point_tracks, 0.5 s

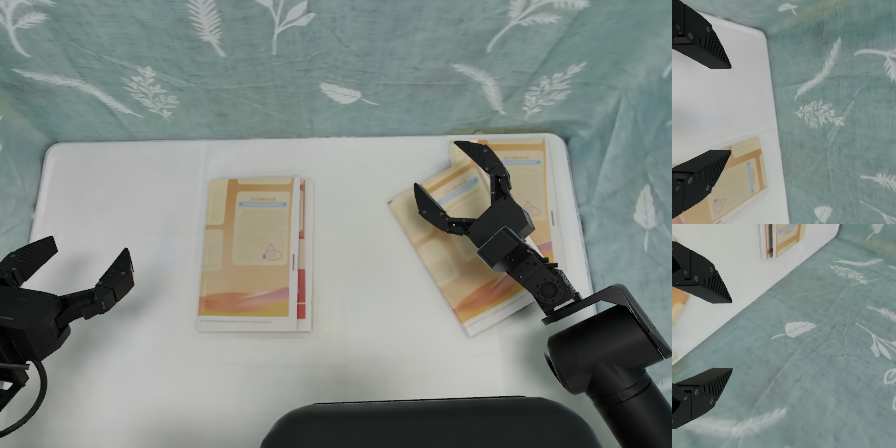R 161 -95 707, -53 -70 48, 64 -70 -31, 84. L -335 29 615, 12 -57 82, 99 15 -4, 101. Camera 761, 0 -28 -96
0: (489.0, 216.1, 0.650)
1: (413.9, 188.1, 0.723)
2: (460.2, 139.8, 0.691)
10: (37.4, 306.7, 0.517)
11: (137.2, 251.5, 0.613)
12: (53.7, 238.2, 0.618)

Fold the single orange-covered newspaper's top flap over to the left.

0: (467.8, 220.5, 0.649)
1: (395.9, 202.4, 0.730)
2: (418.9, 154.4, 0.688)
10: (22.8, 278.3, 0.506)
11: (122.5, 225.9, 0.604)
12: (41.9, 216.4, 0.608)
